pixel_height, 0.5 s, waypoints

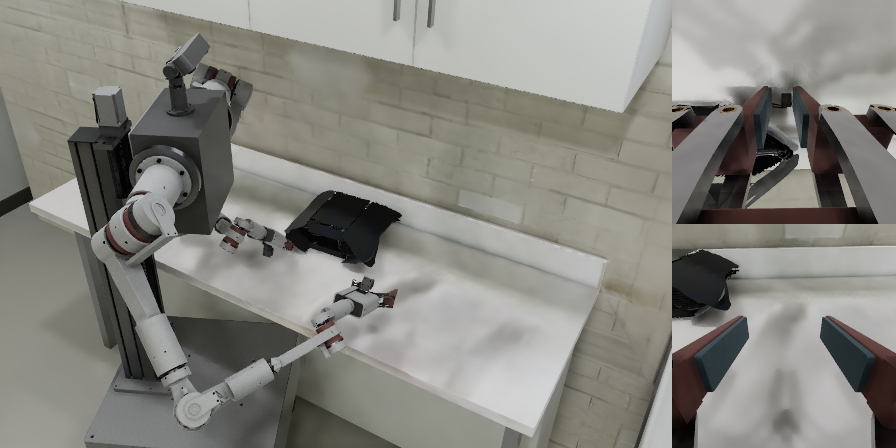R 126 1179 1418, 51 36 78, 84 1 -55, 63. L -156 1266 1728, 30 71 64, -90 -1 44, 19. Camera 1290, 0 56 83, 100 0 0

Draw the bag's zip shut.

R383288111500500500501 L284246025503499499481
